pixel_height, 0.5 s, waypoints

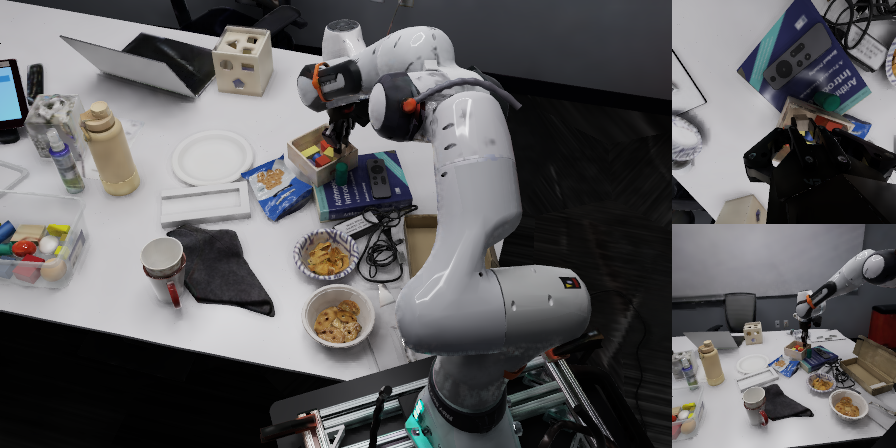R 22 1045 1169, 1 100 1, -53 2 -84, 26. Camera 1159, 1 76 66, 100 -1 0

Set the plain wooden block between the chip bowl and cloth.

R329145172498501501474
